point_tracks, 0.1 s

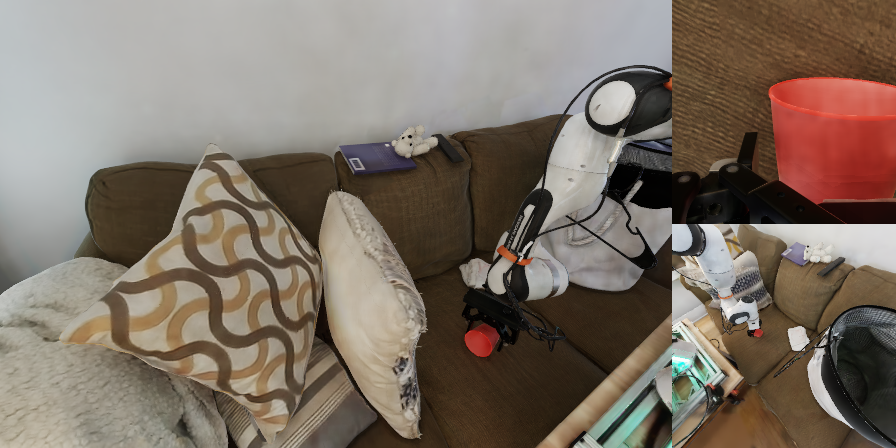R 422 335 999, -10 91 41, -70 -36 62, 88. Camera 855, 6 -82 -56
0: (495.6, 307.0, 0.950)
1: (502.2, 352.0, 0.966)
2: (466.0, 330.8, 1.033)

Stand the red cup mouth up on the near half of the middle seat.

0: (491.8, 311.4, 0.925)
1: (502.6, 350.8, 0.962)
2: (466.5, 328.9, 1.028)
